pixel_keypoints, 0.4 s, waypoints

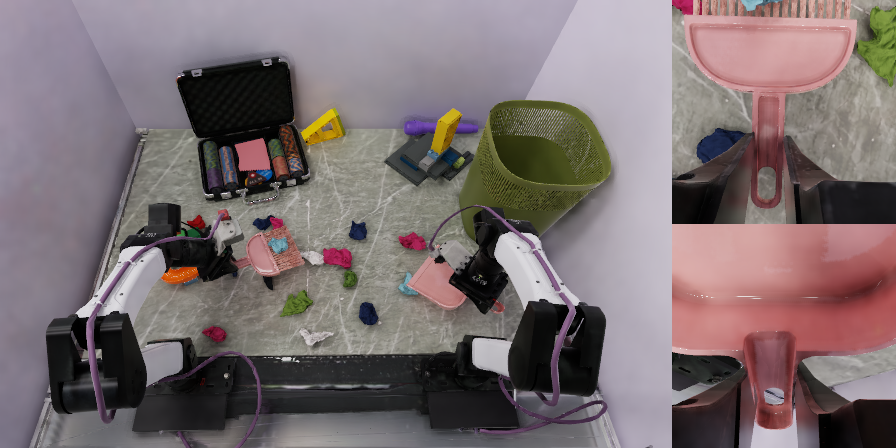R 333 180 916, -1 58 81, 64 -63 45, 25. L -237 90 935, 68 6 73, 44 76 -48, 21. Camera 947, 3 -52 -85

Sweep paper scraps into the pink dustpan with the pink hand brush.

R674577535662622533666612519 L348558497400562502397552491
